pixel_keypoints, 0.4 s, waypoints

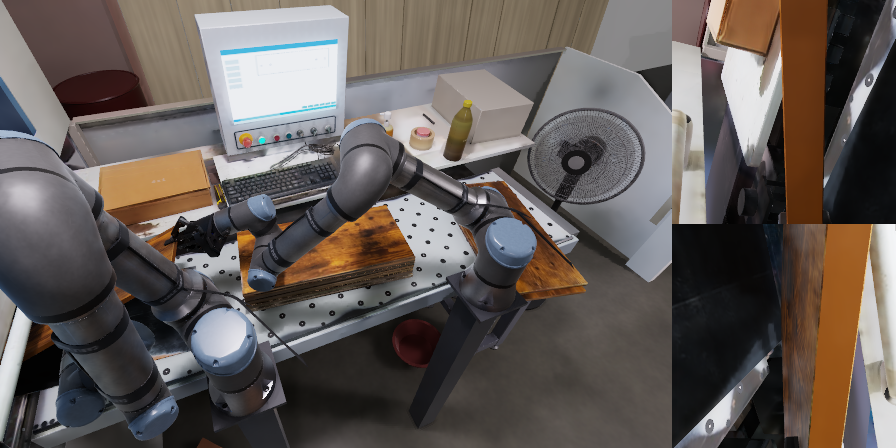R -481 59 1022, -93 34 17, -37 -73 -58, 14. L -634 240 887, -53 -32 78, 38 74 56, 14. Camera 978, 0 -72 -70

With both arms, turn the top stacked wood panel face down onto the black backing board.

R371509500343540508329519493 L250683500255645495248637504
